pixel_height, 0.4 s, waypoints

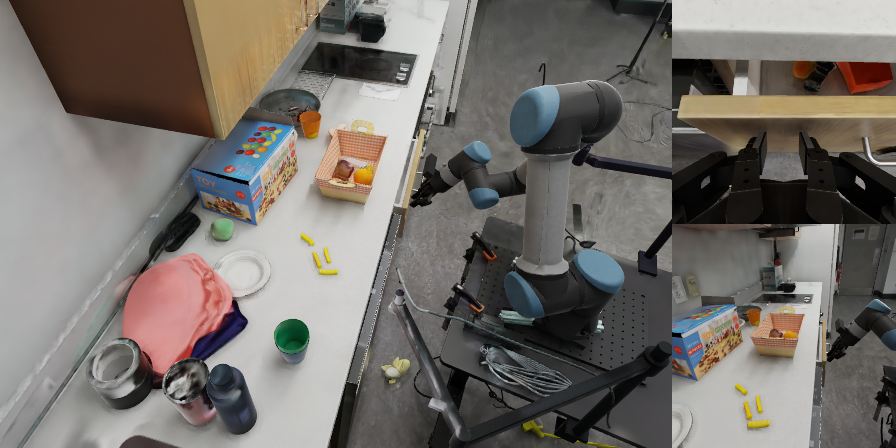R 274 1059 1096, -53 83 17, 27 -2 96, 30. Camera 1188, 0 73 68, 100 0 0

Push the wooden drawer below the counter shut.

R408199124499500507501
